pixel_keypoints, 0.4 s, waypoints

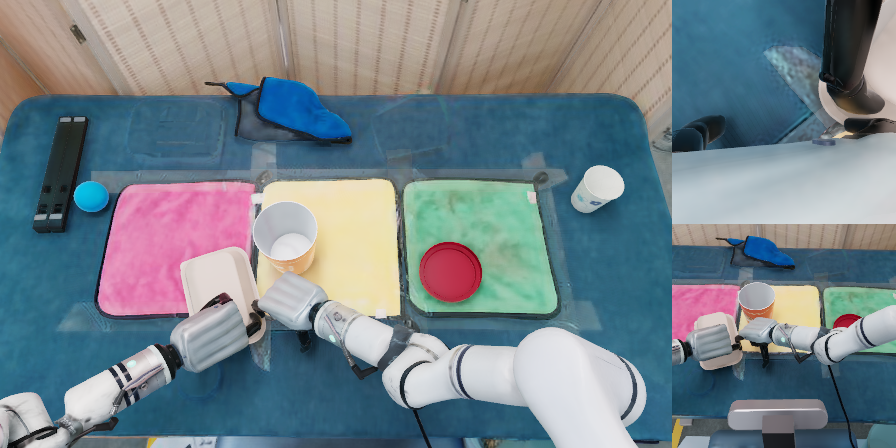R -92 188 819, -21 70 68, -78 -54 32, 89, tips -6 78 140, -13 155 146, -20 83 87, -35 85 76, -54 85 73. L -194 177 796, -8 17 98, 92 -37 14, 87, tips 5 76 142, 16 153 148, 23 82 86, 33 89 71, 50 88 64. Camera 850, -2 -41 -91

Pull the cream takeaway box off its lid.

R459597506473688504425630506i500500500 L376658500406641496371663504t500500500i500499500
